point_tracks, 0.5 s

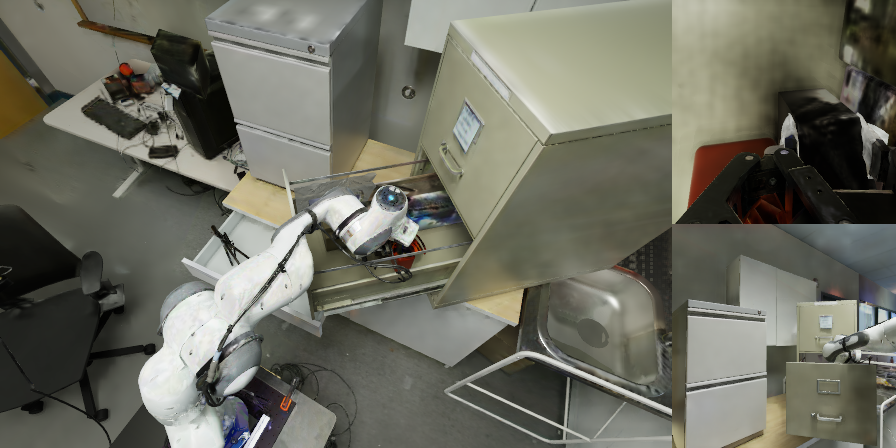R 141 57 1071, 7 32 94, -24 -91 33, 42. Camera 1116, 0 -57 -82
0: (381.7, 230.4, 0.958)
1: (382.1, 250.6, 1.061)
2: (376.7, 232.7, 1.082)

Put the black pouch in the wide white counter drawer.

0: (372.6, 233.6, 0.942)
1: (371.3, 248.6, 1.051)
2: (369.4, 242.0, 1.059)
